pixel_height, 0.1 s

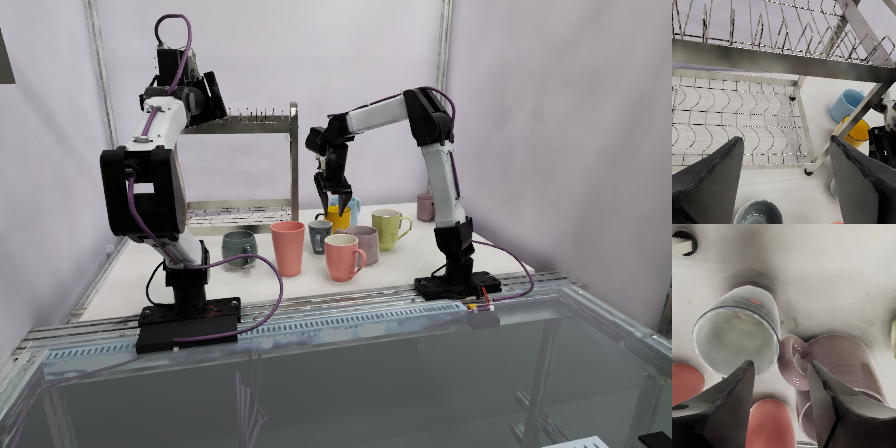R -11 346 1160, -12 94 31, 97 4 26, 40. L -301 67 1033, 3 2 100, 97 -26 -2, 60. Camera 469, 0 31 95, 100 0 0

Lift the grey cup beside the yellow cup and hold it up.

R330218101502500503500 L211115402500500500499
